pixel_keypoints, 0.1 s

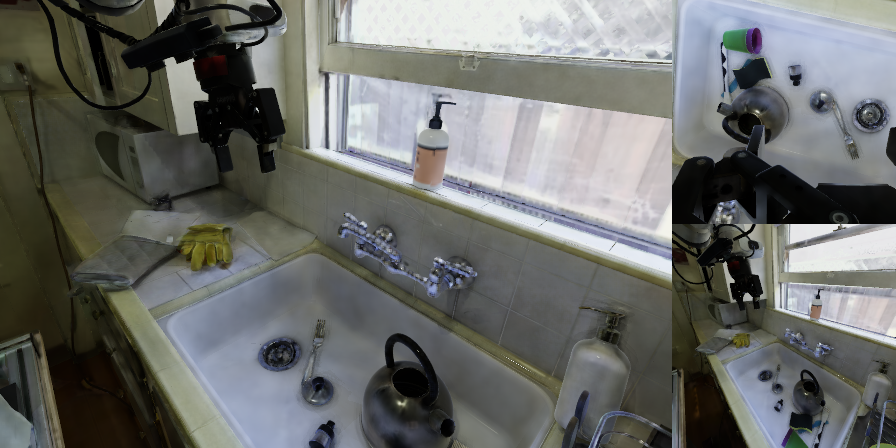R -126 -73 518, 13 94 31, -80 -9 60, 88. Camera 575, 2 -89 -46

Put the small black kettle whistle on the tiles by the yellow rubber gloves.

R396301507434433522396432493
